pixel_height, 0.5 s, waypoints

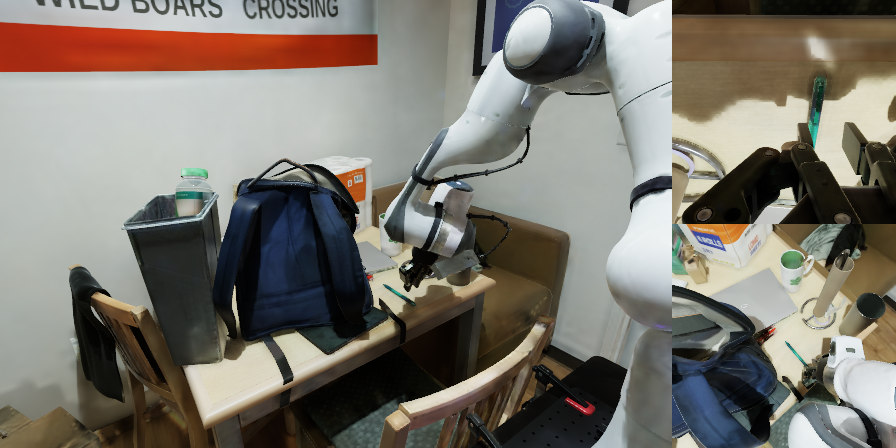R 192 525 887, -20 93 31, -85 0 -53, 30. Camera 588, -1 35 94, 100 4 0

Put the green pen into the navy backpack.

R409299014500500500501
